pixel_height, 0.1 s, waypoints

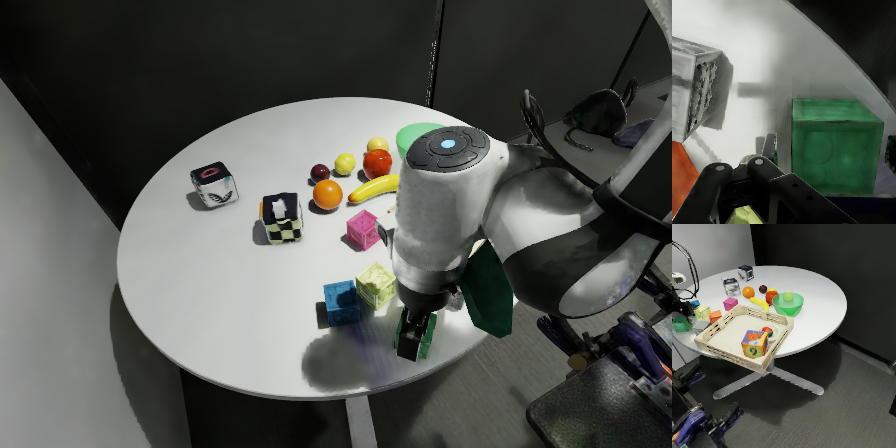R 87 519 263, 1 100 0, -39 0 -92, 80. Camera 554, -6 71 70, 100 8 0

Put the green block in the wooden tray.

R416330036500501500460
